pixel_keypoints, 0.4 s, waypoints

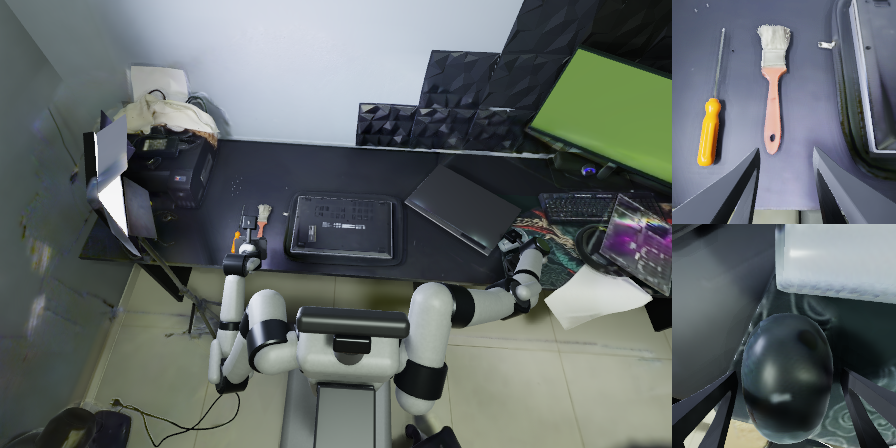R 647 151 1286, 4 42 90, 90 -42 15, 81. L -269 61 1240, 3 -22 98, 100 5 -2, 40. Camera 1191, 1 -52 -85

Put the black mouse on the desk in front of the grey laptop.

R696546500675570502689558497 L413542500431527500412526500
